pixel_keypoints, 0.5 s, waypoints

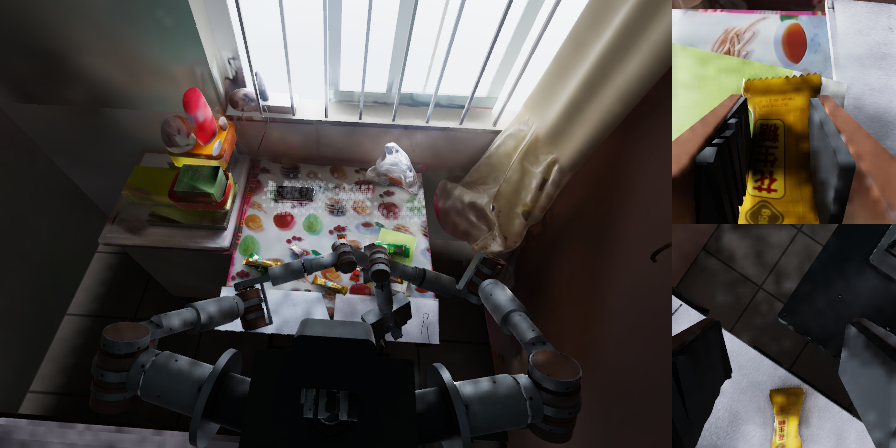R 173 357 1097, 19 79 58, -86 42 -28, 49. L 209 192 1267, 69 41 60, -4 84 -53, 23. Camera 1249, 1 -53 -85

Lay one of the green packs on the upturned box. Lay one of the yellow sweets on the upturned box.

R550633500562662498547676501 L537565509558588510558576506
